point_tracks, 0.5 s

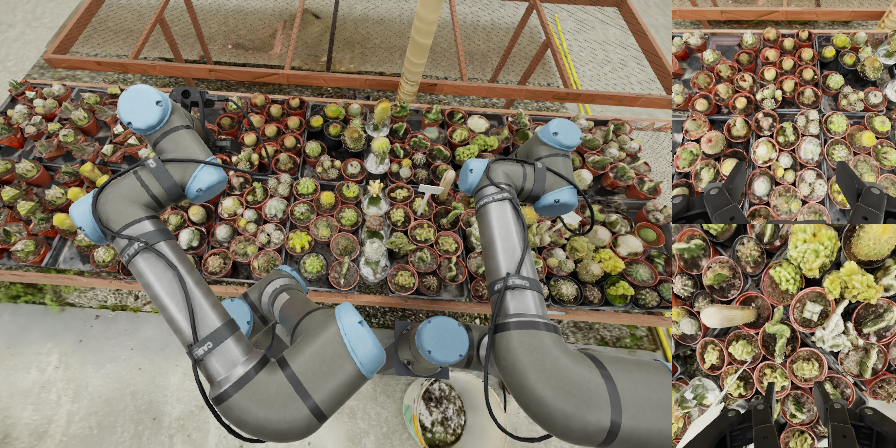R 421 -70 937, -11 37 92, 67 72 -20, 42. L -297 -183 804, 2 -3 100, 100 6 -1, 88. Camera 1767, 2 -46 -89
0: (504.3, 180.1, 0.827)
1: (471.9, 192.9, 0.944)
2: (487.8, 207.7, 0.931)
10: (196.0, 140.2, 0.684)
11: (238.9, 152.5, 0.803)
12: (196.4, 150.0, 0.804)

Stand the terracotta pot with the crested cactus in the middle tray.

0: (507.1, 178.3, 0.816)
1: (474.0, 191.2, 0.934)
2: (490.1, 206.3, 0.921)
